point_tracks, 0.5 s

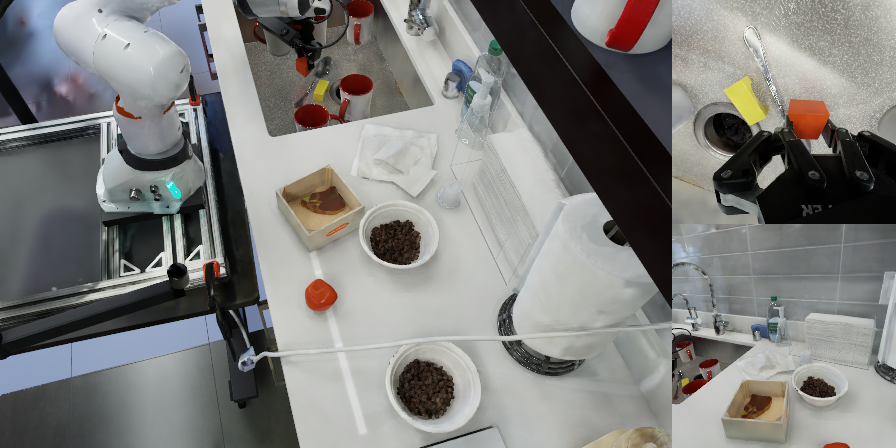R -85 -465 1574, 7 58 81, -67 -58 47, 38. Camera 942, 0 -55 -84
0: (301.5, 26.4, 1.477)
1: (312.9, 67.3, 1.561)
2: (299.9, 58.4, 1.588)

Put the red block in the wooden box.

0: (282.4, -14.1, 1.332)
1: (295.2, 28.8, 1.426)
2: (290.9, 25.5, 1.437)
